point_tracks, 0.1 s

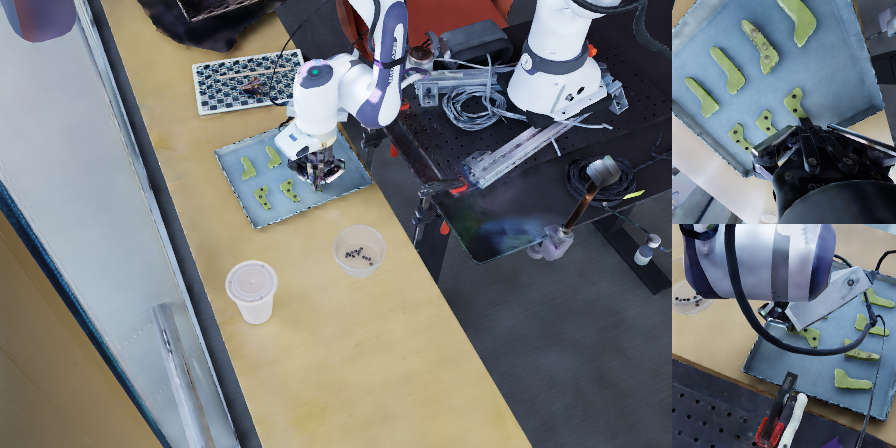R -44 -91 1556, 0 58 82, 99 10 -7, 6. Camera 1241, 0 -58 -82
0: (315.6, 150.4, 1.458)
1: (311.3, 184.4, 1.557)
2: (322.5, 185.4, 1.556)

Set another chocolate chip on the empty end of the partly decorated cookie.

0: (315.8, 149.8, 1.458)
1: (308.7, 183.5, 1.558)
2: (326.0, 185.1, 1.555)
